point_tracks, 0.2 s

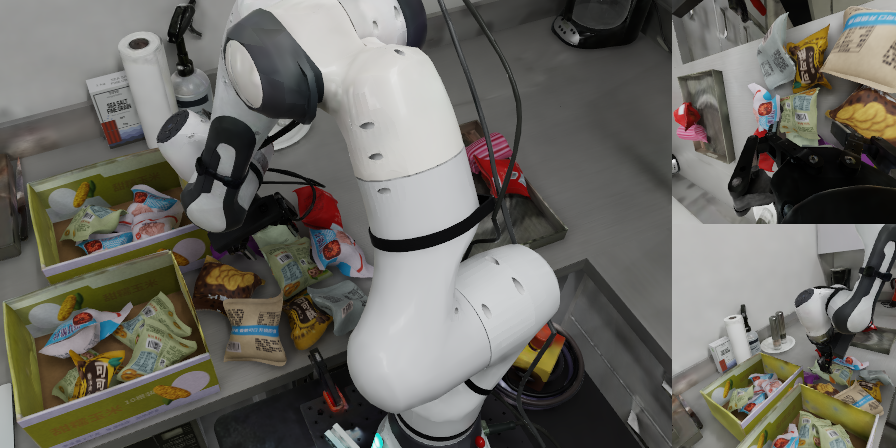R -116 42 1278, 42 57 71, -86 50 10, 87. Camera 1103, -1 -65 -76
0: (243.3, 208.8, 1.193)
1: (299.6, 231.8, 1.272)
2: (251.7, 259.6, 1.283)

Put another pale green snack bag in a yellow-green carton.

0: (243.3, 209.7, 1.198)
1: (299.1, 232.8, 1.277)
2: (251.5, 260.8, 1.287)
